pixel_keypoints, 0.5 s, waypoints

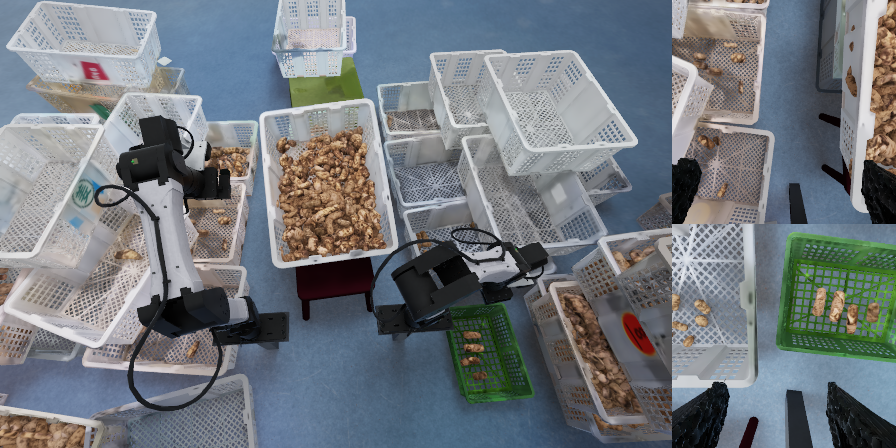R 425 182 876, 24 42 87, 18 87 -47, 59. L -304 -81 741, -1 4 100, 100 -5 1, 94. Camera 1214, -2 -47 -88

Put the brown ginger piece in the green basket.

R659576492645572494658617489 L350436500
